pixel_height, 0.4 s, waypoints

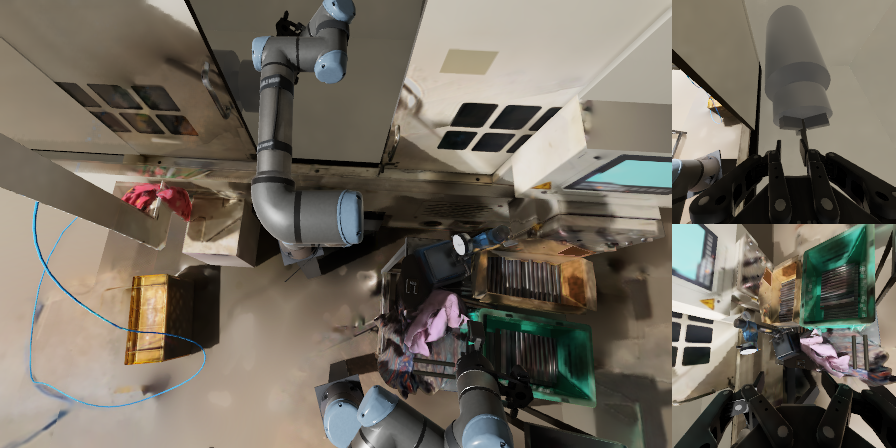R 328 843 -43, 28 82 50, -6 53 -84, 88. L -161 829 721, -56 82 7, 12 -1 99, 32. Camera 1258, 0 96 28, 100 0 0

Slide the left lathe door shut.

R468337416500500500500 L261081587503523513499
